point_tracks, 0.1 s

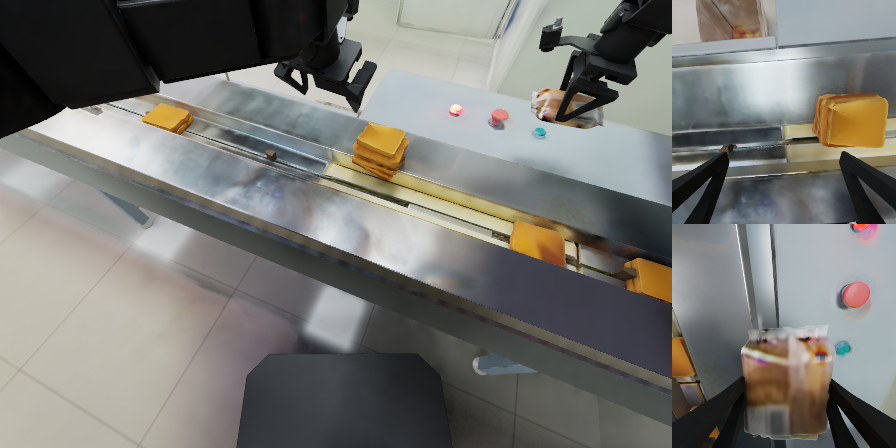R 412 -215 490, -7 49 87, 43 -77 47, 65. L -10 -219 465, 14 23 96, 89 40 -22, 99. Base. Camera 458, 0 -51 -86
0: (632.2, 31.3, 0.386)
1: (563.7, 118.9, 0.470)
2: (565.3, 92.0, 0.510)
10: (315.3, 32.6, 0.349)
11: (361.8, 106.8, 0.451)
12: (300.4, 86.0, 0.478)
base: (0.000, 0.000, 0.000)

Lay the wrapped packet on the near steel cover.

0: (622.5, 28.7, 0.379)
1: (555.2, 117.7, 0.464)
2: (558.4, 91.4, 0.502)
10: (308.0, 29.8, 0.348)
11: (356.3, 104.4, 0.451)
12: (294.3, 83.9, 0.477)
